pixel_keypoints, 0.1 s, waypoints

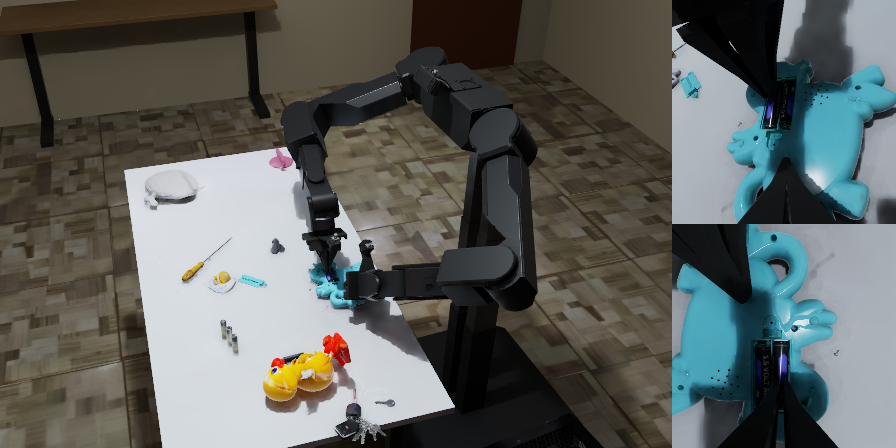R -23 110 1891, 7 95 29, -95 15 -26, 4. L 27 151 1840, -52 8 85, 85 4 52, 0. Camera 1202, 0 -83 -56

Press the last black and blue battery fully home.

R489504509496570510490571511 L543601506520604506513604507
